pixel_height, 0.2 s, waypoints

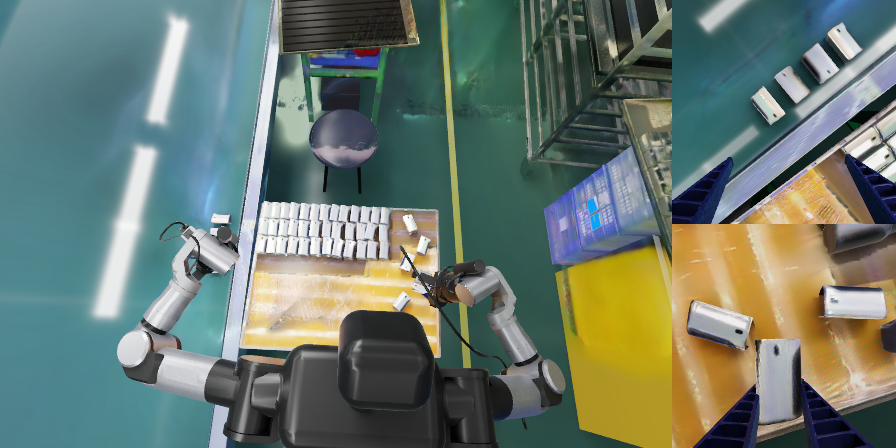R 294 1259 222, -38 92 14, 35 0 94, 35. L -385 1143 303, -29 93 23, 64 1 76, 103. Camera 1319, -1 94 34, 100 1 0

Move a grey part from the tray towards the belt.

R425288066500500500492 L218258178500498499500
